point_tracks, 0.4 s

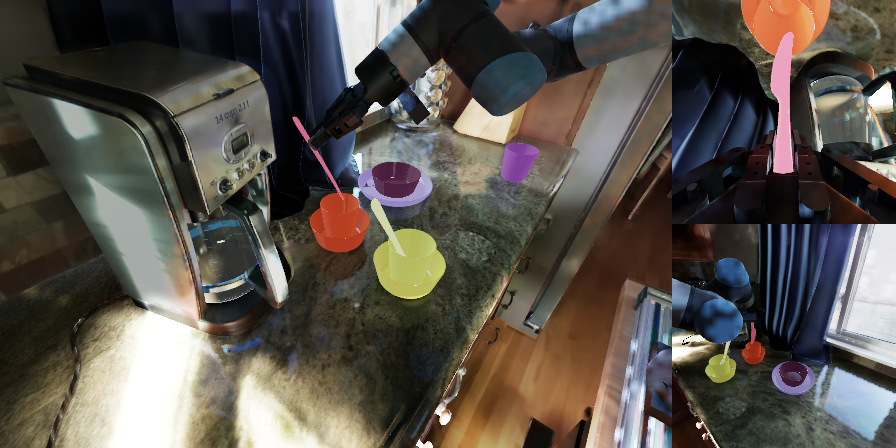R -27 -147 542, -73 56 39, 3 60 -80, 17. Camera 429, -1 -80 -60
0: (375.5, 83.5, 0.494)
1: (319.8, 131.9, 0.556)
2: (319.6, 140.5, 0.527)

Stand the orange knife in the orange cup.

0: (376.2, 108.2, 0.519)
1: (322.7, 153.9, 0.574)
2: (322.7, 158.9, 0.558)
